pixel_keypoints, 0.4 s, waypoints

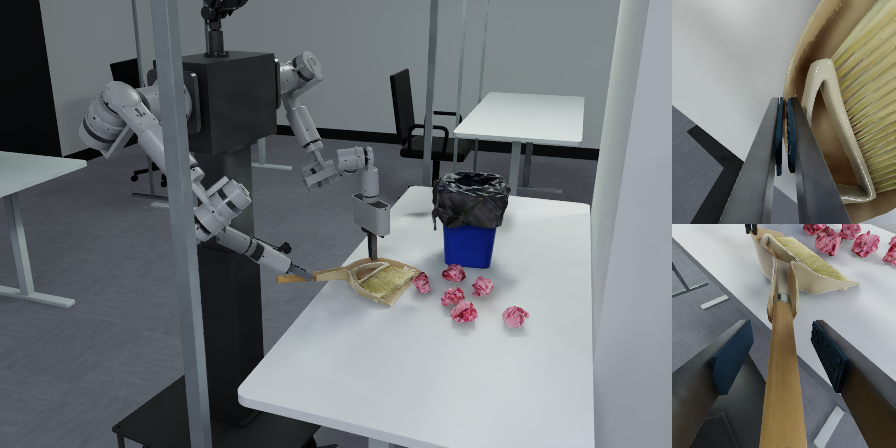R -90 142 1878, 77 42 48, 43 20 -88, 47. L 114 96 2037, 6 93 37, 49 29 -82, 3. Base. Camera 846, 0 -94 -34

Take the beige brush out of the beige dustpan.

R434555502467579491470582513 L535493500538547502536545498 B500500500
